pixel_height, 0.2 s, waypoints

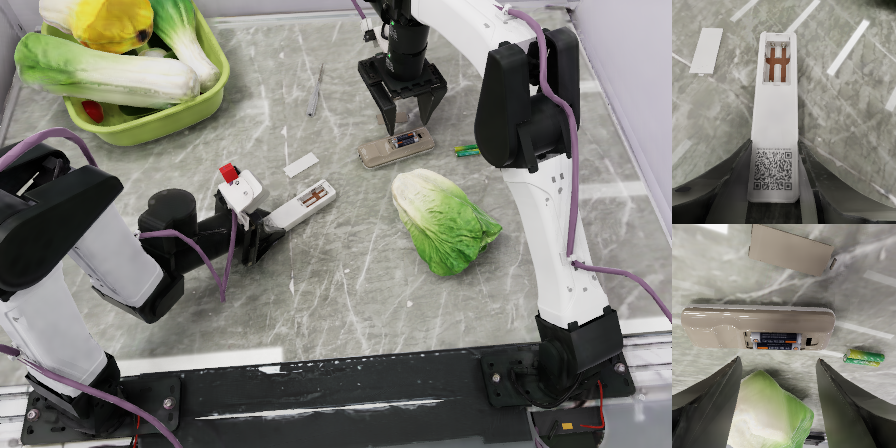R 119 655 568, -1 100 3, 92 0 39, 62. L -97 692 388, 74 29 60, 63 0 -78, 35. Camera 715, 0 87 49, 100 0 0

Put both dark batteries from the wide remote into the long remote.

R403122053498502500501 L273222023500500500485
